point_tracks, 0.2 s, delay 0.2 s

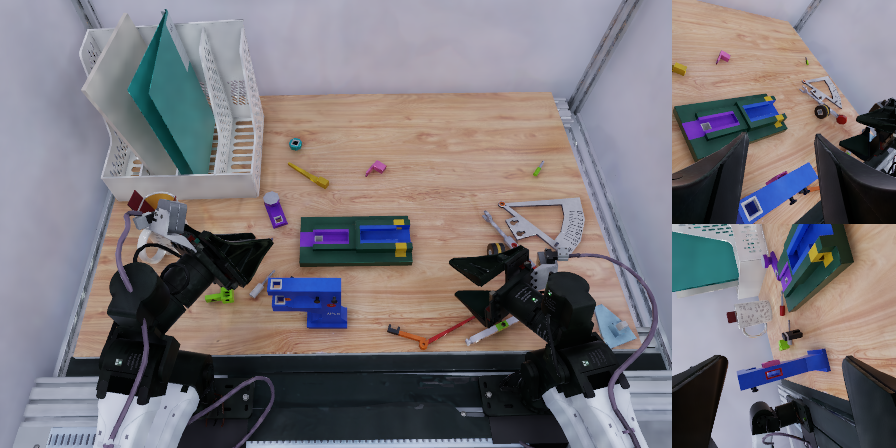R 227 97 868, -53 -49 69, 25 69 68, 83. L -128 24 750, 58 -70 41, 67 14 -73, 44. Camera 920, -1 -53 -85
0: (514.6, 319.8, 0.785)
1: (459.8, 259.7, 0.833)
2: (464.2, 294.9, 0.903)
10: (199.6, 298.4, 0.701)
11: (265.1, 242.6, 0.727)
12: (242.7, 236.1, 0.773)

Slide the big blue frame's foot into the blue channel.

10: (190.8, 290.0, 0.689)
11: (269.6, 261.8, 0.745)
12: (243.9, 244.0, 0.779)
